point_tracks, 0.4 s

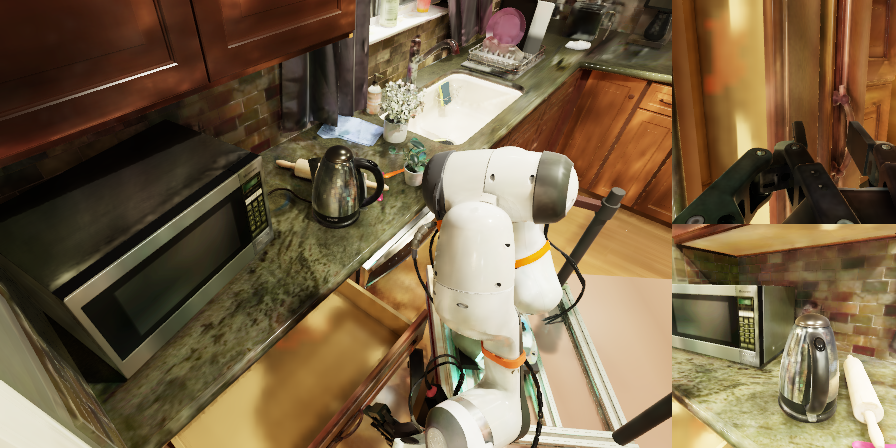R 82 429 854, -49 4 87, 47 86 22, 36. Camera 843, 0 -72 -69
0: (408.0, 441.9, 0.750)
1: (367.3, 407.8, 0.848)
2: (378.5, 426.6, 0.861)

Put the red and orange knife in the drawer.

0: (408.7, 391.6, 0.730)
1: (369.8, 364.9, 0.834)
2: (383.5, 385.3, 0.843)
